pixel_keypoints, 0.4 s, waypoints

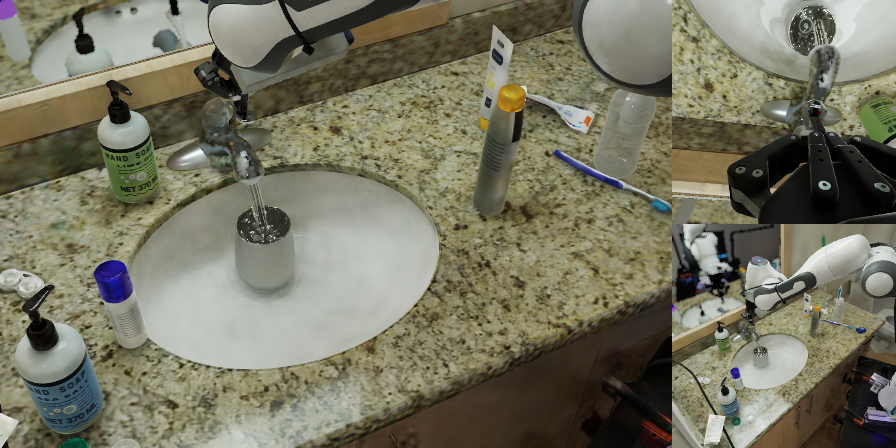R -126 -162 1061, -16 52 84, -84 38 -39, 0. Camera 771, 0 -71 -71

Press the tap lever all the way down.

R402229428405329435391337435
